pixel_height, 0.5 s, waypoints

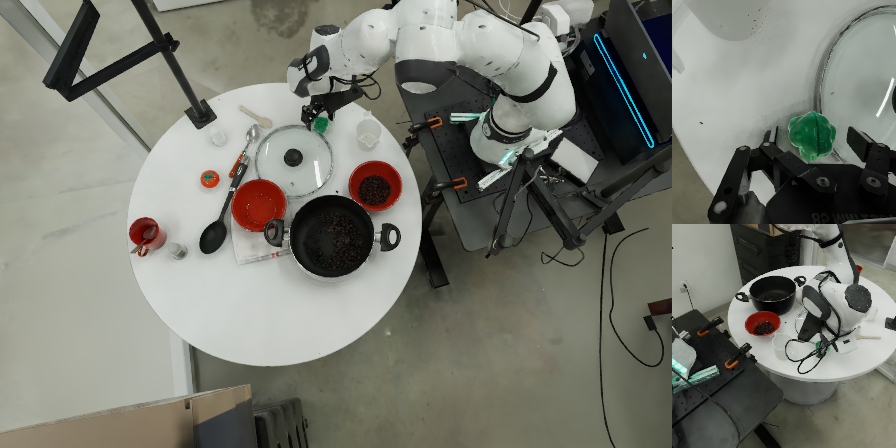R -55 1405 731, -7 94 -33, -76 -27 -59, 83. Camera 1430, 0 96 27, 100 0 0

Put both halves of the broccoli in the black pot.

R321125025500500500496
